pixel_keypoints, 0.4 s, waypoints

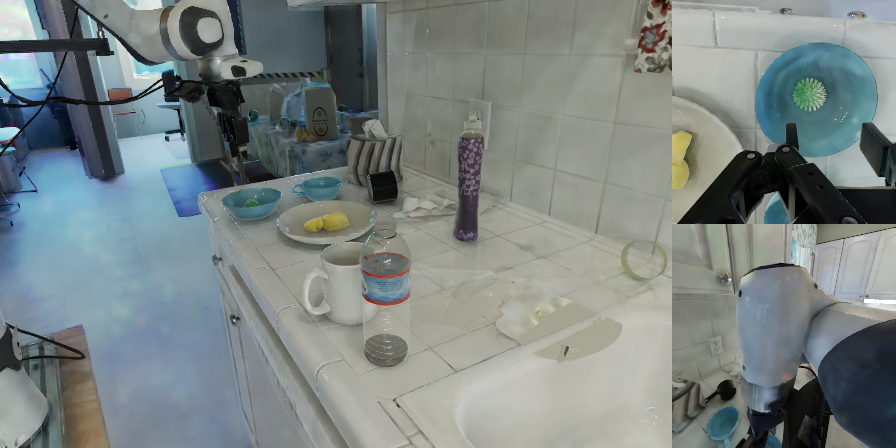R -223 -159 1070, 13 90 41, -49 -30 82, 51. Camera 405, -6 -92 -38

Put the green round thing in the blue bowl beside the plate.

done
